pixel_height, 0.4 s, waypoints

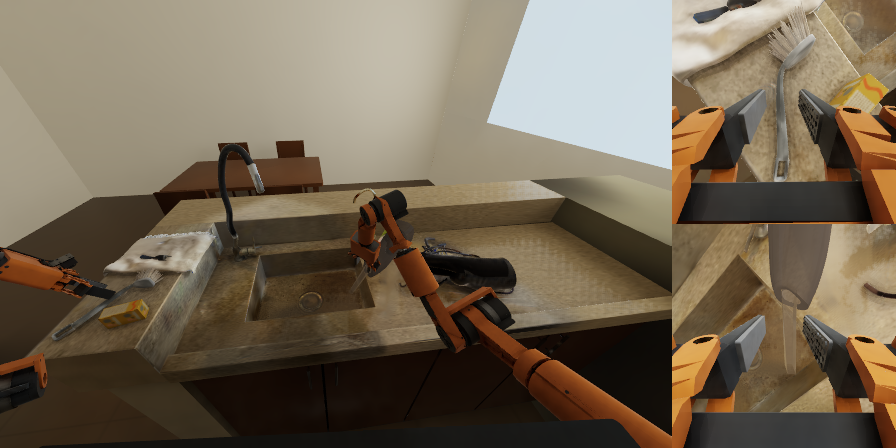R 93 559 560, 7 91 42, 80 20 -56, 42. L -606 455 370, 20 91 37, 88 0 -47, 37. Base. Camera 792, 0 56 83, 100 1 0

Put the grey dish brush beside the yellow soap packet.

R363265233500500500501 L095285361501500500501 B500500500
